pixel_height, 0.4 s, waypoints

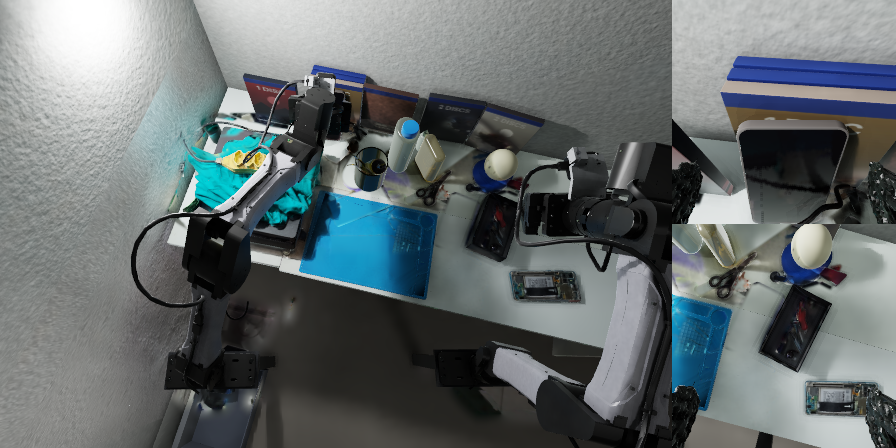R 369 605 234, 1 89 45, 100 -1 1, 94. L -37 737 565, 11 45 88, 99 2 -13, 94. Camera 903, -1 95 33, 100 1 0

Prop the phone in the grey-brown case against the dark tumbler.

L330099135503501502500
